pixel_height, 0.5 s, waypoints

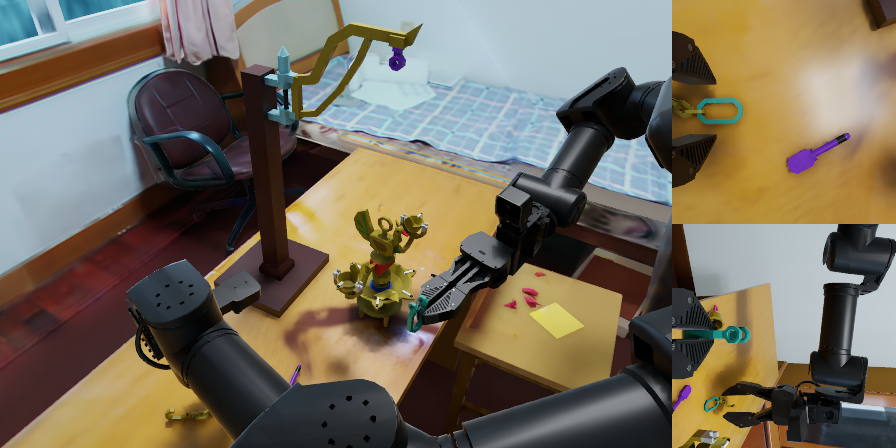R 141 580 525, -76 21 -62, -63 0 77, 8. L -197 712 471, 0 99 10, 65 8 -76, 48. Camera 760, 0 61 79, 100 0 0

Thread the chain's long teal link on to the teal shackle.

R426313180500500500492 L219399026500499500497
